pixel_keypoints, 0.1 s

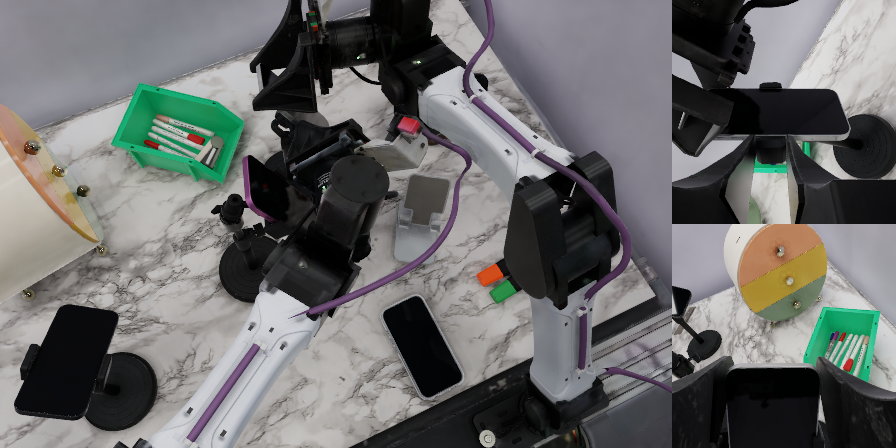R -97 -184 684, -99 16 -4, -15 -80 59, 71. L -31 -119 695, -6 -84 55, 61 40 69, 24. Camera 853, 1 -34 -94

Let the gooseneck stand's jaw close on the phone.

R519254522428282550428242509 L495464478499349458489336481
